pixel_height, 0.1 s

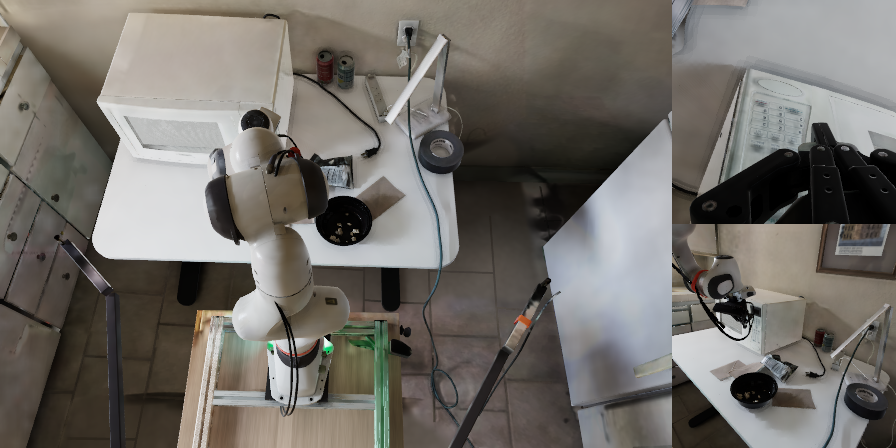R -240 1234 862, -13 91 38, -94 0 -33, 0. Camera 1428, 0 89 45, 100 0 0

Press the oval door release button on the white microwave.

R261156168504502501499
